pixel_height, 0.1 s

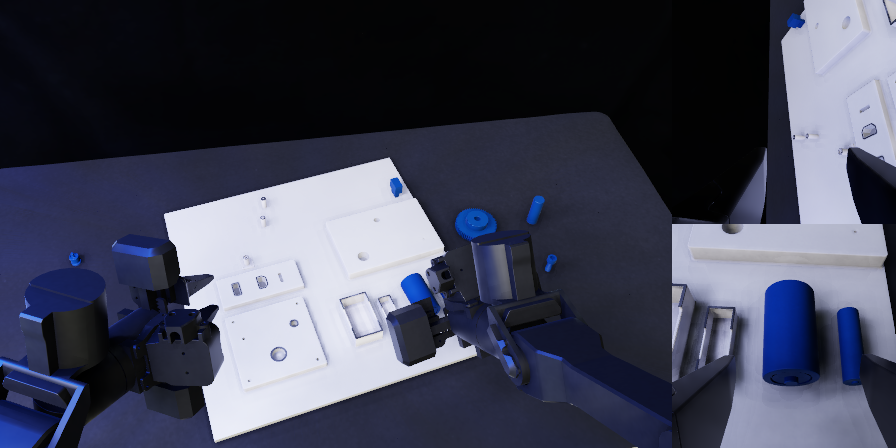R 127 661 435, -28 68 68, 92 -1 38, 51. L -143 549 371, 46 39 80, 7 88 -47, 33. Camera 734, -1 76 65, 100 1 0

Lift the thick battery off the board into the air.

R434303056500500501501 L206296185500500500501
